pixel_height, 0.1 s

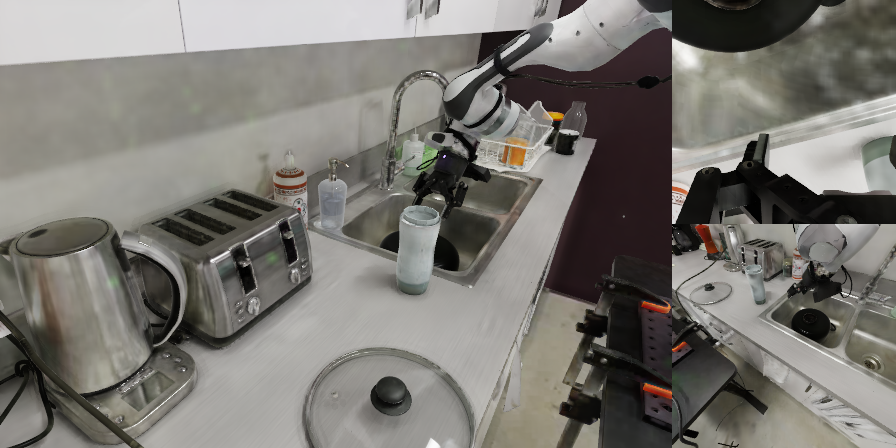R 239 447 922, -40 84 -38, 57 -9 -81, 87. Camera 703, 1 46 89, 100 -2 0

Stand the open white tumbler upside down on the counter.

R431221271477490533501
